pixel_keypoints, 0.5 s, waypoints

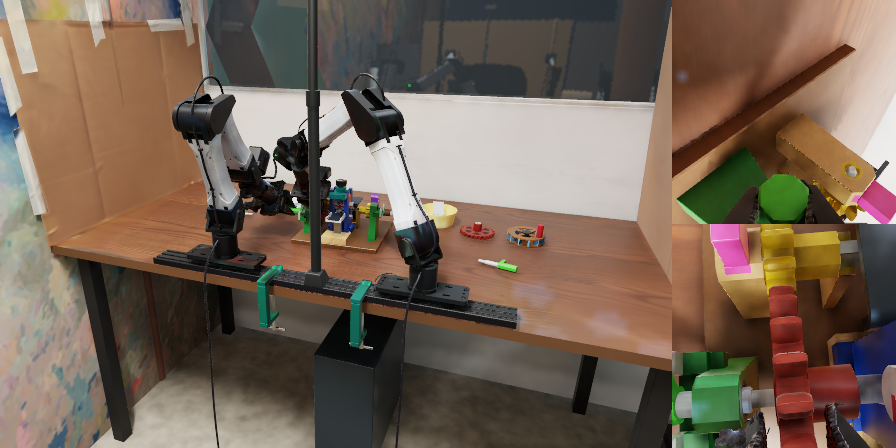R -54 -49 1444, 19 57 80, 94 13 -31, 21. L -134 -41 1490, 57 40 72, 18 -91 37, 17. Camera 575, 0 -93 -36

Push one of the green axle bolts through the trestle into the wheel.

R470429486473469486484471488 L429456497458475495456485500
